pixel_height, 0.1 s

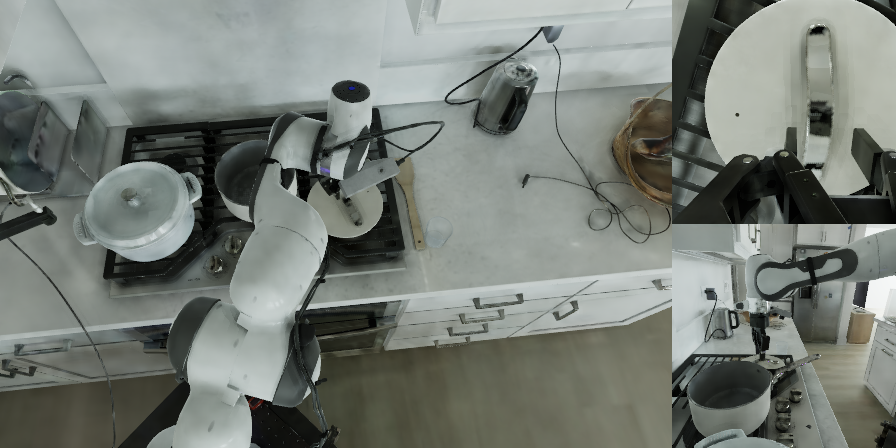R 20 929 571, -1 100 -2, -88 -2 -48, 43. Camera 1050, 0 89 46, 100 0 0

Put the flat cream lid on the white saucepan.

R345196105502500499501
